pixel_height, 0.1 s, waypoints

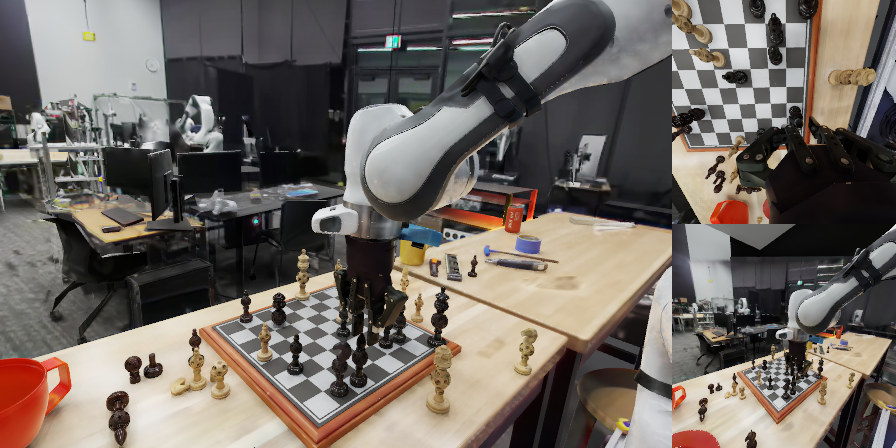R 61 308 520, 1 100 -1, 65 -1 -76, 28. Camera 418, 1 25 97, 100 -5 0

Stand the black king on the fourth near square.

R385307143500497502523
